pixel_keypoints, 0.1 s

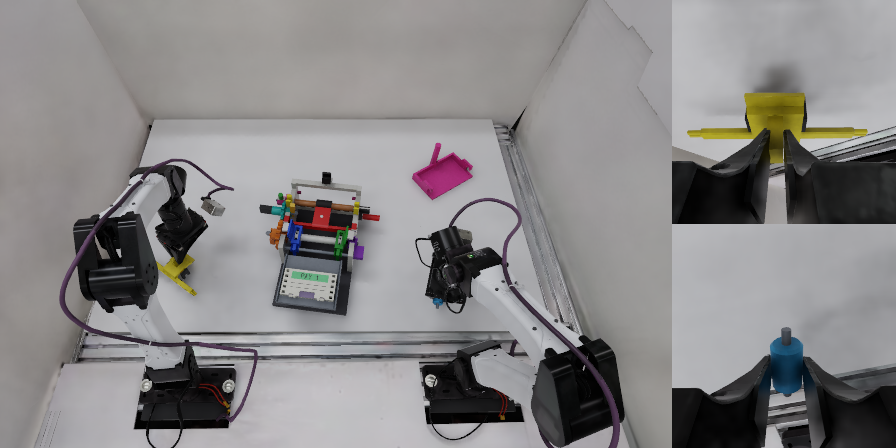R 240 162 941, 7 20 98, 97 21 -11, 23. L -383 79 991, -2 59 81, 81 48 -33, 12. Camera 946, 0 -53 -85

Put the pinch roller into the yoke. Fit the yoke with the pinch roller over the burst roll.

R613586466597592468607594471 L322496469342541477336535472
